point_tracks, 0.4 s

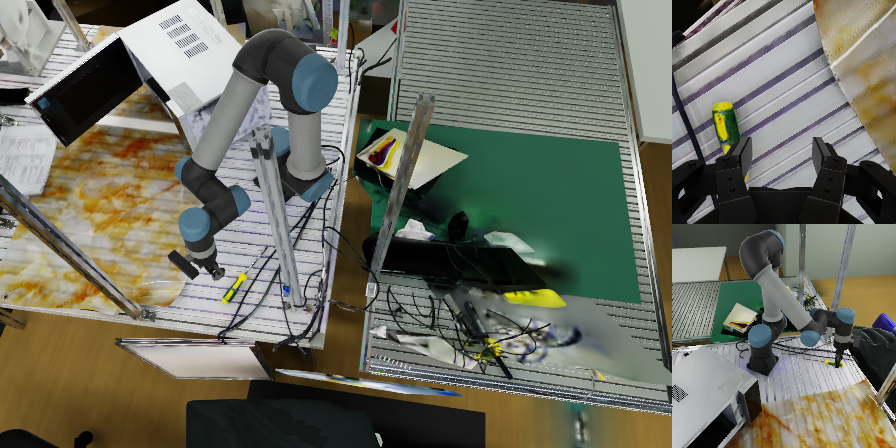R -375 136 1462, -10 49 87, -77 -59 25, 50. Camera 1472, 0 -45 -89
0: (203.1, 252.3, 1.358)
1: (217.2, 277.5, 1.454)
2: (200.3, 262.8, 1.471)

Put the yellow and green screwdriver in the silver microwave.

0: (226.1, 256.1, 1.363)
1: (239.7, 283.4, 1.452)
2: (220.2, 271.8, 1.469)
